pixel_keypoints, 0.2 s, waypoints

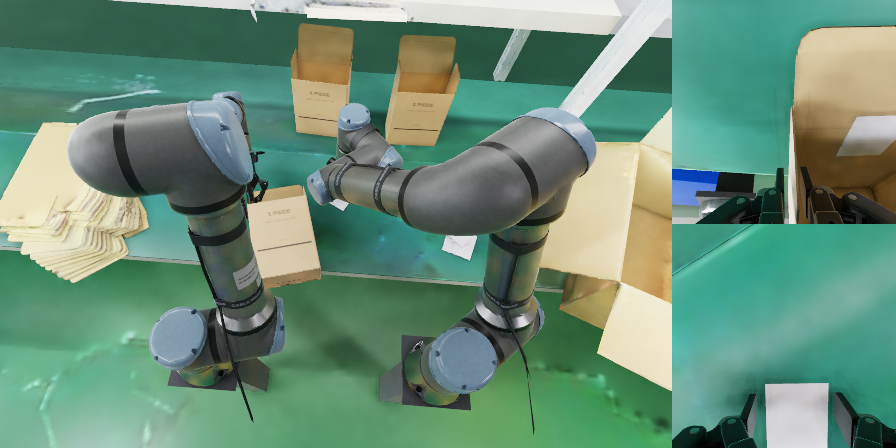R 36 -108 1127, -2 47 88, 83 50 -25, 67. L -245 -31 1035, 12 95 30, 98 -16 11, 17. Camera 955, 2 -47 -88

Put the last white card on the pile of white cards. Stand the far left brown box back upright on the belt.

R513414501499438502524460499 L406424500420485500410487501
